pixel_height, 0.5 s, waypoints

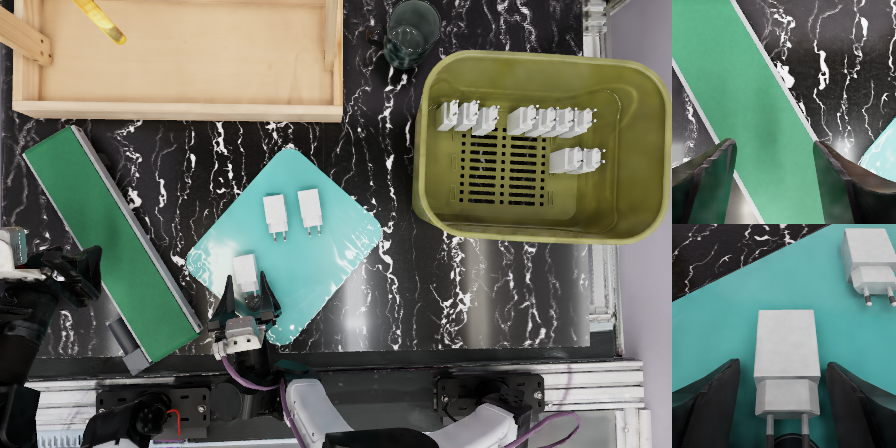R -138 720 -92, -16 9 98, 99 -1 16, 56. L -354 572 -31, -2 59 81, 100 0 2, 51. Camera 741, 4 100 1, 100 -4 0

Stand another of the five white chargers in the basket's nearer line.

R246280024500500499471 L074251169500500500500
